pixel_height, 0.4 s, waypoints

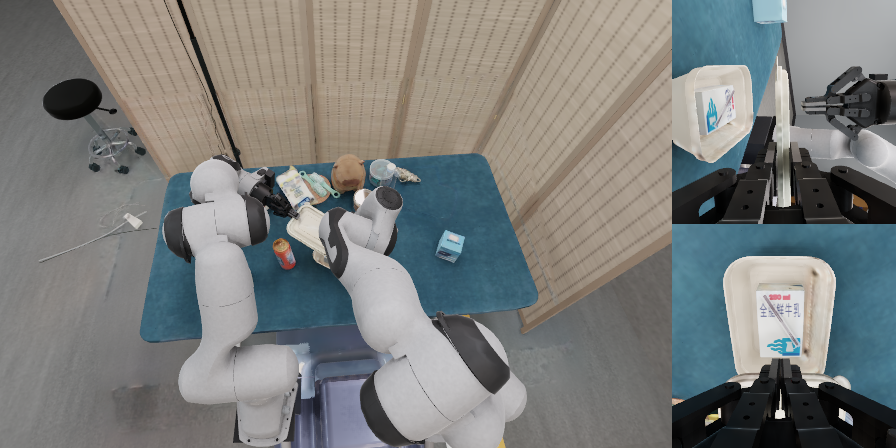R 42 980 500, -25 96 13, -49 0 -87, 1. L -146 985 605, 85 21 -49, 18 -98 -10, 8. Camera 1171, 0 87 50, 100 0 0

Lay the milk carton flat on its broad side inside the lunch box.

R351242194500500498499 L311221144500499500493
